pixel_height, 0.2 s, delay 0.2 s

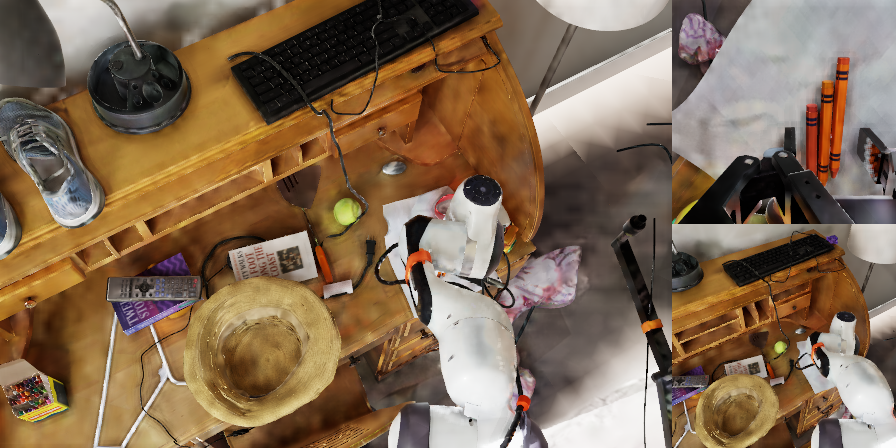R 253 1388 532, 0 100 0, -91 0 40, 45. Camera 1403, 0 91 40, 100 0 0

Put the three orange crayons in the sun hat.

R449257015500500500460
